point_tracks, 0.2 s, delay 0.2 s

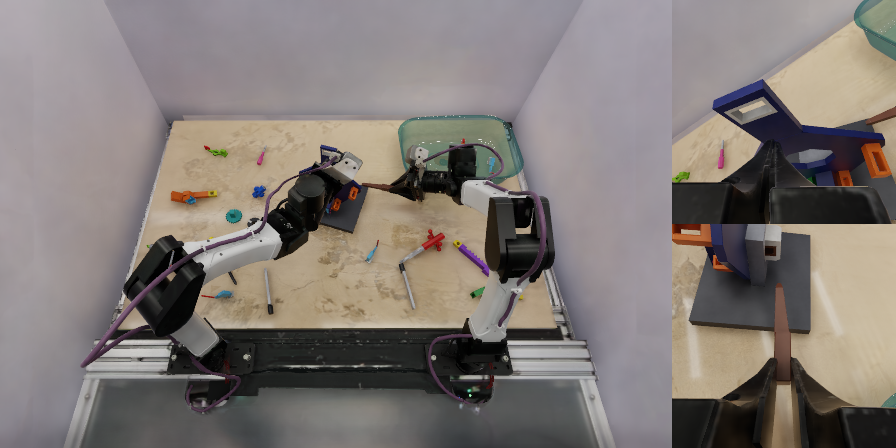R 156 -101 1029, -91 -10 39, 26 -88 40, 13. L -23 -136 905, 29 -76 57, 83 50 24, 0. Camera 954, 0 -48 -87
0: (438.4, 189.8, 0.982)
1: (392.2, 192.2, 1.023)
2: (394.7, 182.1, 1.036)
10: (309.7, 204.1, 0.836)
11: (329.9, 169.5, 0.908)
12: (322.9, 165.1, 0.903)

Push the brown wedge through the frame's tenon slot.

0: (425.7, 192.2, 1.005)
1: (380.9, 193.1, 1.041)
2: (382.2, 187.2, 1.050)
10: (309.7, 203.8, 0.836)
11: (330.1, 169.4, 0.907)
12: (323.1, 164.9, 0.903)
